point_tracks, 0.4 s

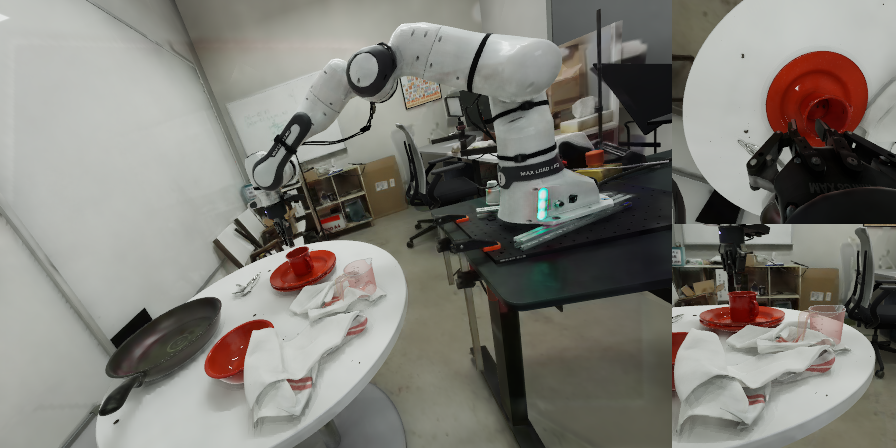R -177 75 968, 31 91 28, 51 9 -86, 38. Camera 428, -30 -91 -30
0: (277.7, 214.8, 0.935)
1: (286.7, 242.7, 0.993)
2: (292.1, 245.1, 0.944)

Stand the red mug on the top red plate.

0: (272.4, 199.3, 0.913)
1: (282.1, 228.6, 0.974)
2: (288.2, 230.3, 0.916)
